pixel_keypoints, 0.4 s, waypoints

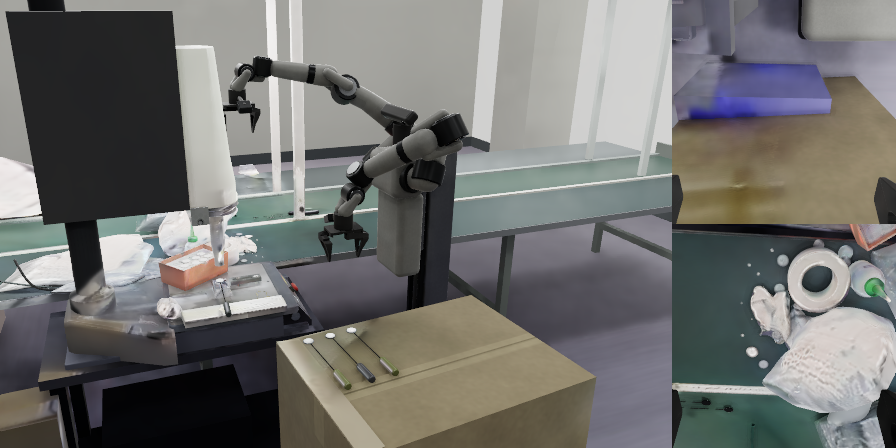R -322 -311 1966, 0 94 35, -92 13 -37, 89. L 22 94 1756, 0 94 35, 93 -14 35, 89. Base. Camera 867, 0 -94 -34

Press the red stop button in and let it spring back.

R402306500420359500388362500 L507490500524543500490551500 B519495494
